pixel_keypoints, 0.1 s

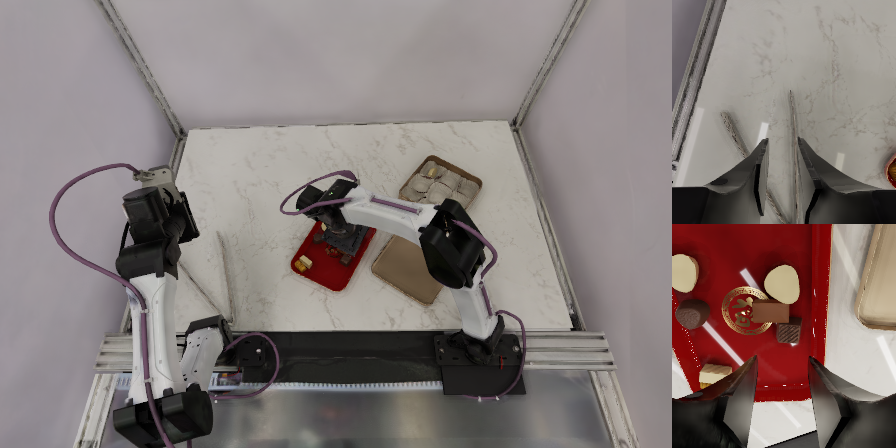R 21 58 967, 20 22 95, 86 43 -28, 41. L -340 -4 842, -18 -38 91, 97 -24 9, 23. Camera 945, -4 -50 -86

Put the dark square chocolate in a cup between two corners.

R500531530500535527521553522 L339532500361493500340501499
